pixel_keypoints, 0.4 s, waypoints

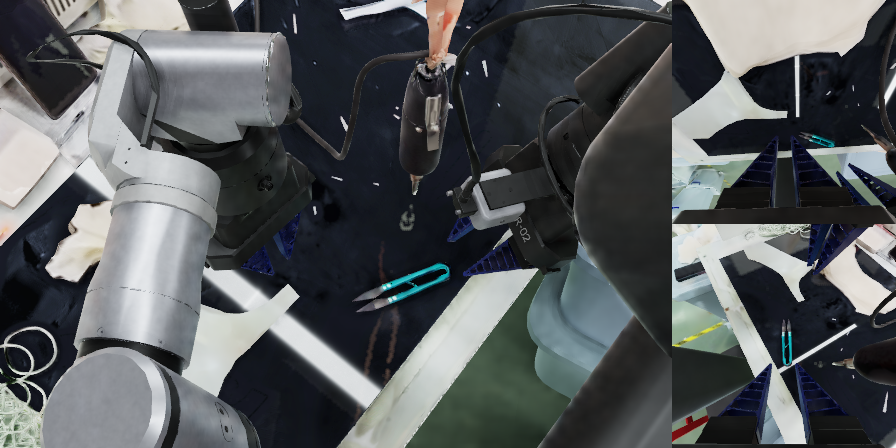R 125 28 924, -60 50 63, -36 -87 34, 37. L -59 33 907, 11 46 88, 69 -67 26, 21. Camera 943, 0 -36 -93

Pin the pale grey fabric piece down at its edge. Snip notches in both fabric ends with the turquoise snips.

R707463501628592501607523499 L416460500452531500426569501
